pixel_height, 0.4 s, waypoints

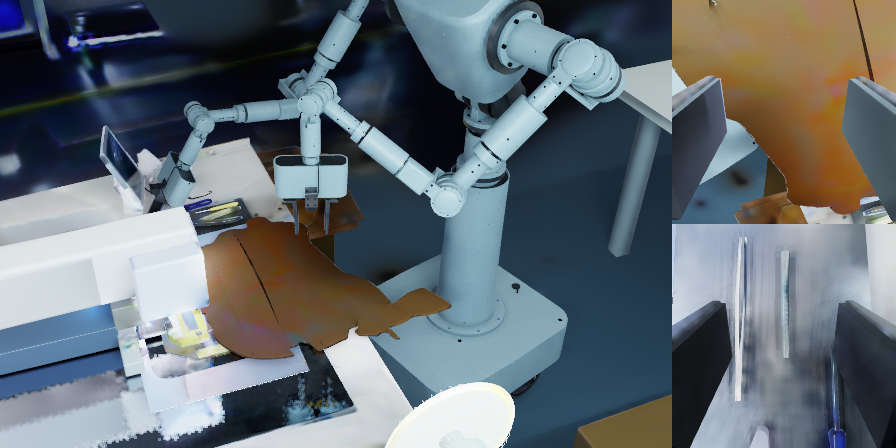R -491 1327 1845, -49 85 -20, -38 0 93, 51. L -55 1118 1530, -1 100 0, -100 -1 -4, 59. Base. Head -15 53. Camera 1367, 0 59 81, 100 0 0

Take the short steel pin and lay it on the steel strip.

R154212064500501500499 L312226249500500500499 B500500500
